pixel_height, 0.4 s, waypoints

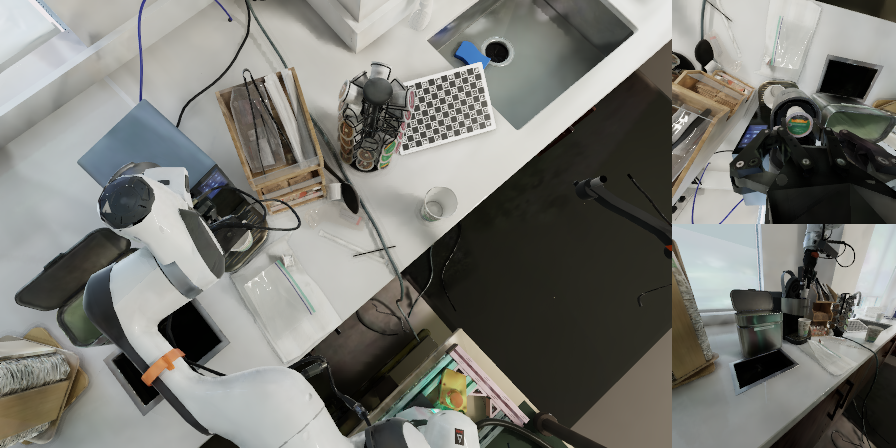R -276 842 143, -7 100 6, -66 0 -75, 48. Camera 1188, 0 98 19, 100 -1 0

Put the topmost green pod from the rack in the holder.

R187229358502500500460
